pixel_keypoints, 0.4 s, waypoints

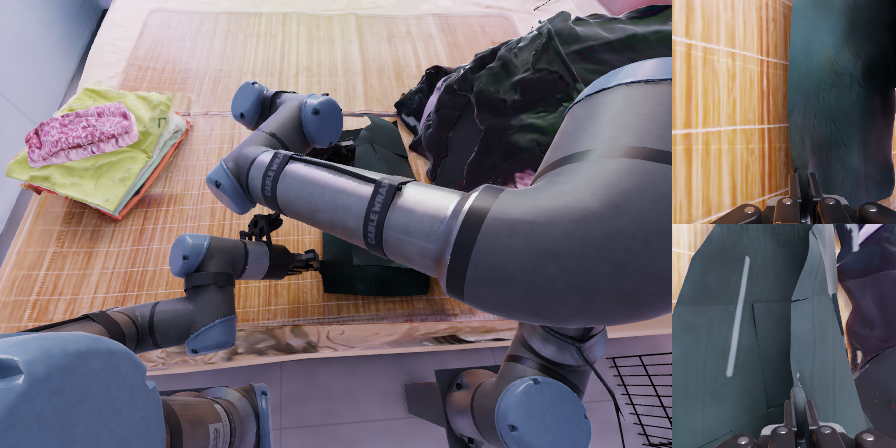R 32 -142 764, 58 20 79, 80 -31 -51, 9. L -40 99 735, 67 16 72, 72 -36 -59, 9. Camera 754, 2 -45 -89

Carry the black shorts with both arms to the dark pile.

R479395523505424516512419522 L443557500486560504480563496
